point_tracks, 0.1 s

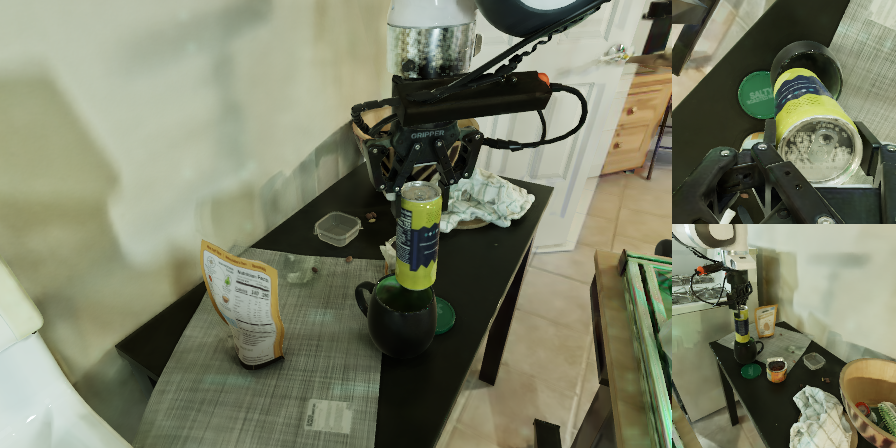R 107 -23 547, 6 84 54, -98 15 -13, 58. Camera 537, -4 -84 -55
0: (424.6, 114.4, 0.483)
1: (448.2, 201.7, 0.552)
2: (390.2, 210.2, 0.542)

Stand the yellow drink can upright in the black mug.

0: (416.1, 110.0, 0.475)
1: (423.8, 201.1, 0.544)
2: (395.3, 204.7, 0.538)
